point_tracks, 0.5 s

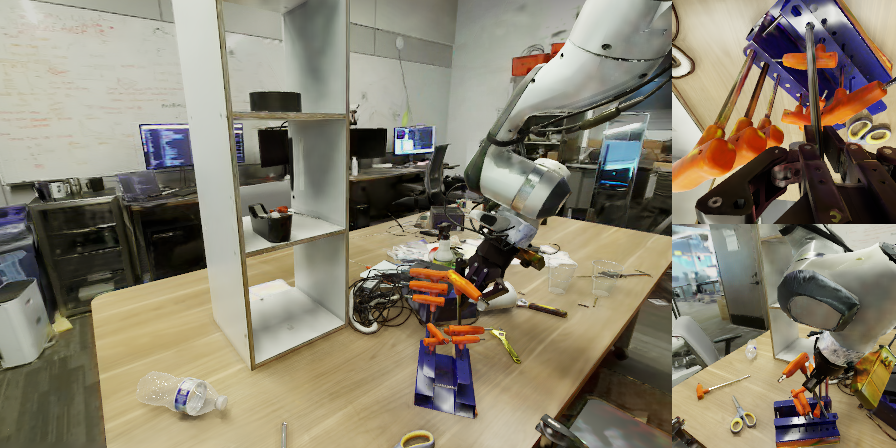R 285 177 741, -48 86 17, 45 41 -79, 8. Camera 587, -1 -96 -29
0: (492.0, 257.7, 0.720)
1: (457.4, 298.6, 0.752)
2: (466.9, 306.2, 0.730)

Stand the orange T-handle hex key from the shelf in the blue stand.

0: (492.3, 259.2, 0.750)
1: (459.4, 299.9, 0.768)
2: (465.9, 304.7, 0.751)
